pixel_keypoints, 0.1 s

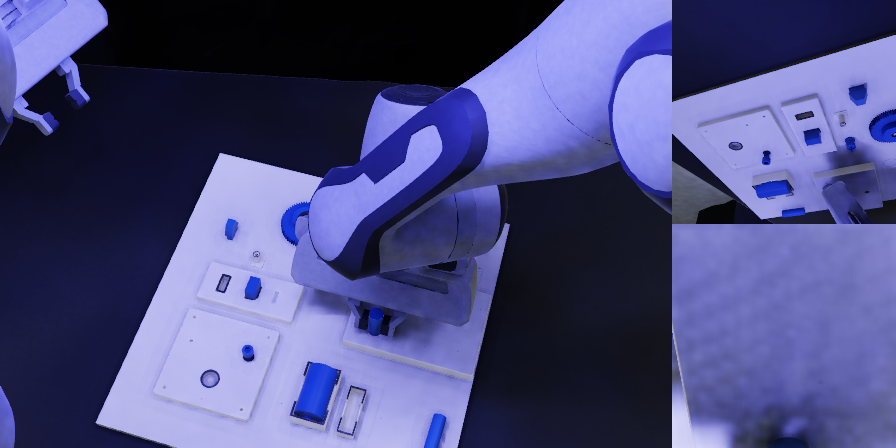R 44 110 1021, -11 82 55, 96 24 -16, 16. L -279 -116 925, 56 74 36, 60 -67 43, 28. Camera 958, 0 -54 -84

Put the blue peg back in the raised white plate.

R555515500526641500552651500 L147184500247306501208353499
